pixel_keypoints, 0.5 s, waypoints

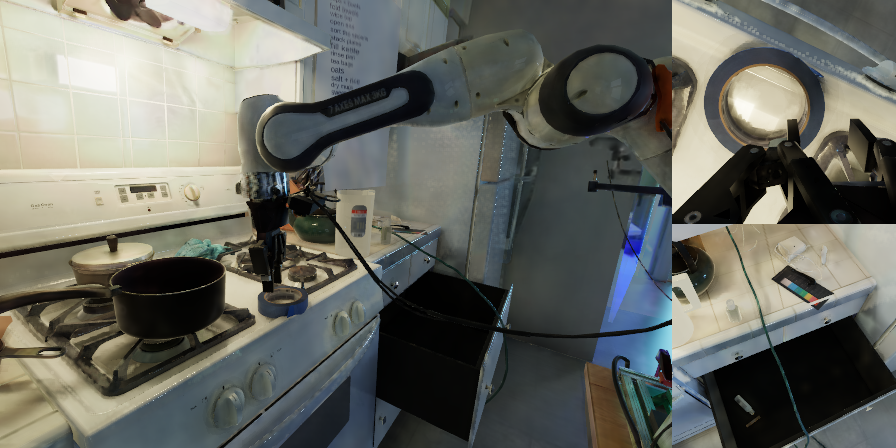R -125 116 647, 2 98 20, -15 20 -97, 42. Camera 328, 5 -98 -21

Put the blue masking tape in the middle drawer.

R437537514446613517436635509
